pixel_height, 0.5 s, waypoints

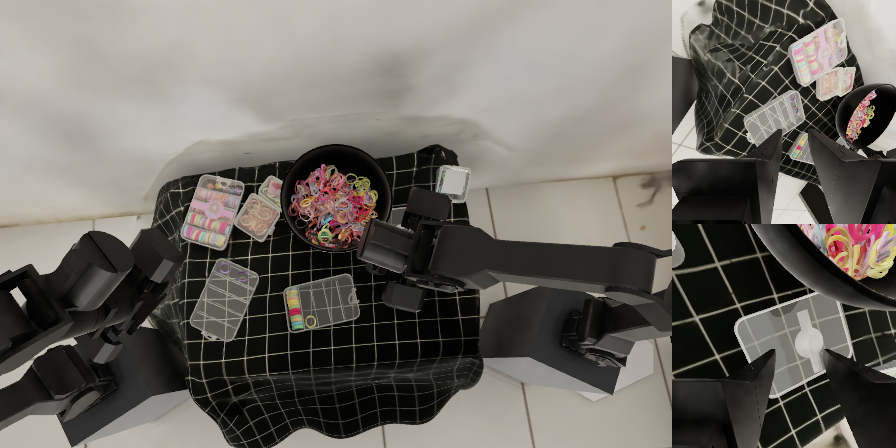R 117 810 191, -9 92 38, 25 -35 90, 42. L -241 688 98, 33 89 30, 61 -45 66, 24. Camera 829, 0 96 27, 100 0 0

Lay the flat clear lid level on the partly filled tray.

R412258018498500499501 L165288142500500500499
